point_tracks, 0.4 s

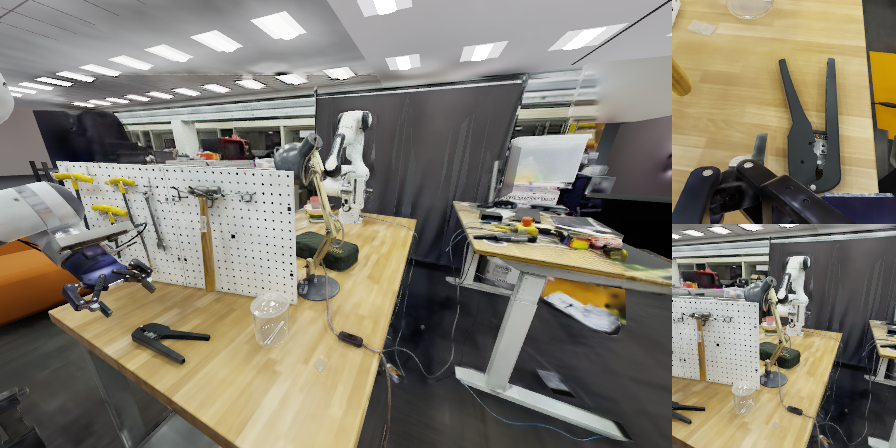R -493 190 525, 75 66 -2, -28 29 -92, 87. Camera 451, 2 -95 -30
0: (98.3, 269.3, 0.528)
1: (157.0, 289.3, 0.574)
2: (106.6, 316.8, 0.476)

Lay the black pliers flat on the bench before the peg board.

done
